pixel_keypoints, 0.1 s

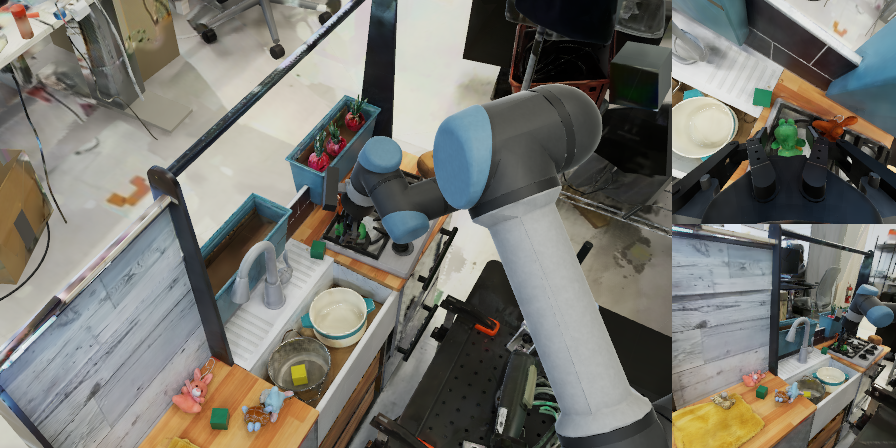R 22 6 1443, -22 47 86, 5 -87 49, 58. Camera 1269, 0 -65 -76

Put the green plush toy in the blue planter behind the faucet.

R523464500509525501510483499
